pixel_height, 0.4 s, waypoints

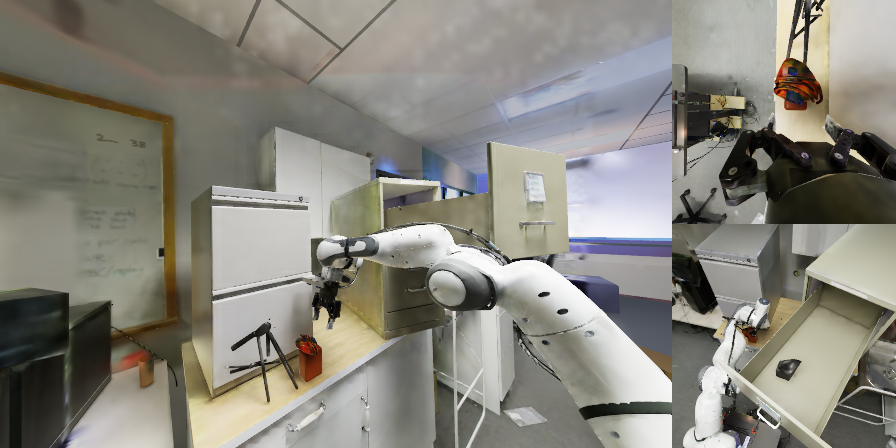R -68 383 787, -22 96 -17, -64 -1 77, 83. Camera 540, 0 -2 100, 100 3 0

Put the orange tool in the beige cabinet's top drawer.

R315352074500497498500
